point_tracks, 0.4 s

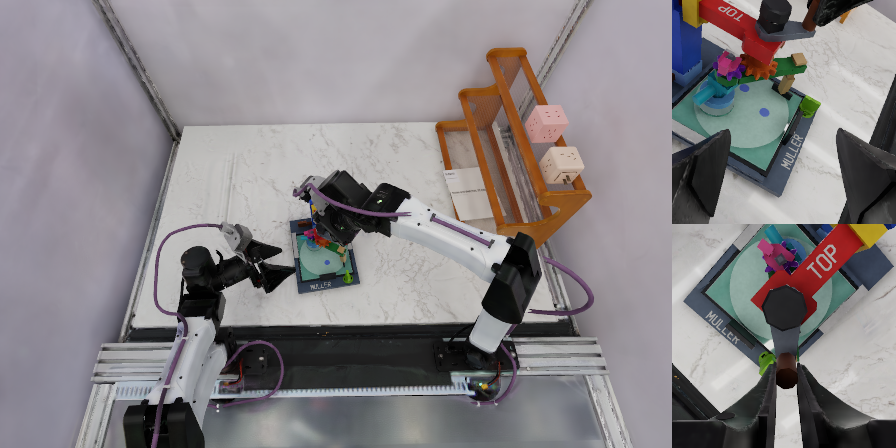R -2 24 878, -43 11 89, 58 -73 37, 14. L -128 83 879, 85 -41 33, 51 53 -68, 75. Camera 953, -1 -50 -87
0: (360.1, 229.2, 0.770)
1: (331.2, 239.4, 0.871)
2: (339.4, 228.9, 0.884)
10: (235.1, 282.2, 0.840)
11: (291.0, 271.1, 0.847)
12: (274.4, 247.6, 0.911)

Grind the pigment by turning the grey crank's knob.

0: (336.8, 233.3, 0.767)
1: (311.0, 240.6, 0.869)
2: (316.2, 234.6, 0.877)
10: (235.1, 282.3, 0.840)
11: (291.0, 271.3, 0.847)
12: (274.4, 247.6, 0.911)
